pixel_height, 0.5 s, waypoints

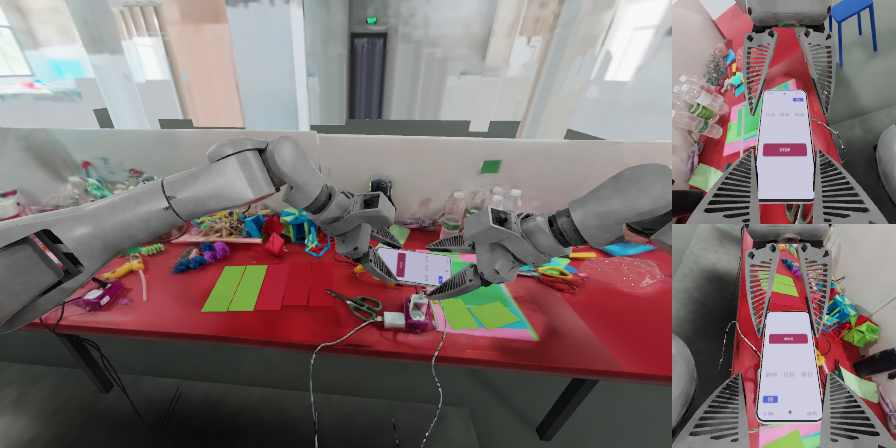R 206 378 458, -52 71 48, 20 -44 87, 104. L 127 371 479, 65 73 23, -20 45 -87, 76. Base. Camera 612, 0 49 87, 100 1 0

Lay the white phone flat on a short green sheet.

R433269237501500500501 L394262241500500500459
